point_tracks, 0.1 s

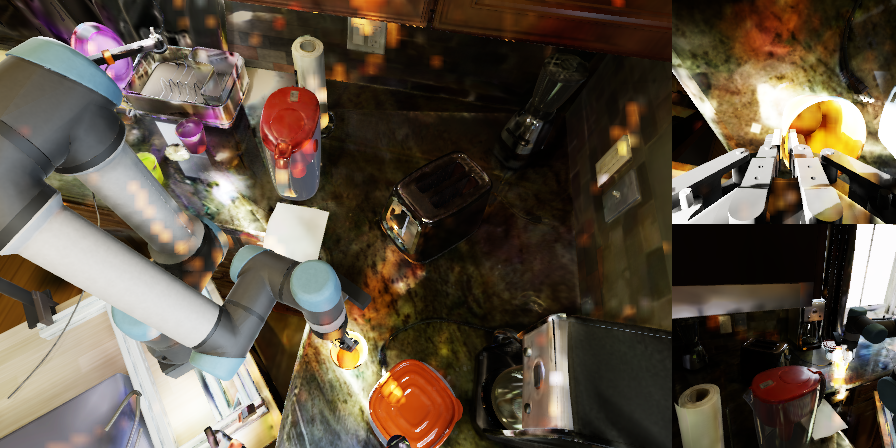R -1 250 862, 11 55 83, 76 49 -43, 6. Camera 962, 0 -48 -88
0: (328.3, 319.9, 0.762)
1: (330.8, 335.4, 0.867)
2: (339.9, 342.9, 0.856)

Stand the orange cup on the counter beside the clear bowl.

0: (327.9, 319.9, 0.764)
1: (331.1, 336.2, 0.868)
2: (338.1, 342.0, 0.859)
